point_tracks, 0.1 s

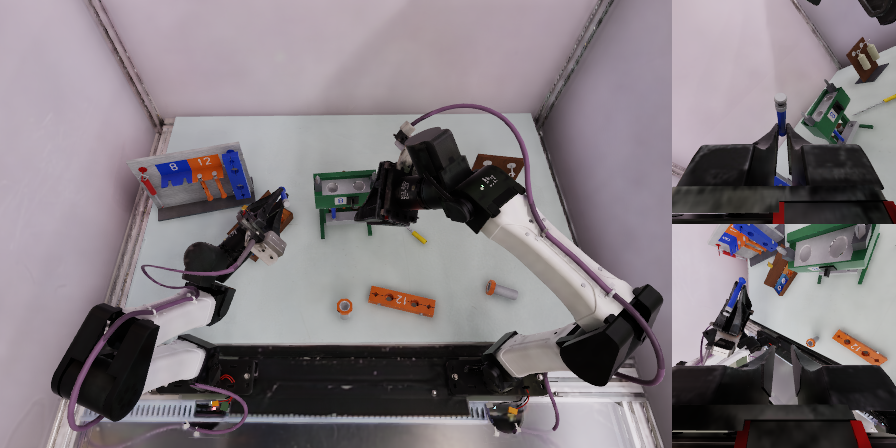R 57 -16 786, -63 0 78, 77 19 61, 26. L -108 -55 840, 70 -71 4, 64 65 42, 10. Camera 960, -1 -51 -86
0: (417.0, 213.7, 0.692)
1: (357.7, 212.6, 0.771)
2: (375.5, 217.6, 0.800)
10: (238.2, 239.4, 0.835)
11: (286.4, 201.0, 0.846)
12: (275.9, 190.8, 0.833)

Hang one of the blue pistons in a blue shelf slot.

0: (402.5, 227.7, 0.718)
1: (355.0, 211.7, 0.808)
2: (374.5, 214.6, 0.831)
10: (225.6, 244.4, 0.841)
11: (262.7, 196.5, 0.860)
12: (254.3, 191.0, 0.854)
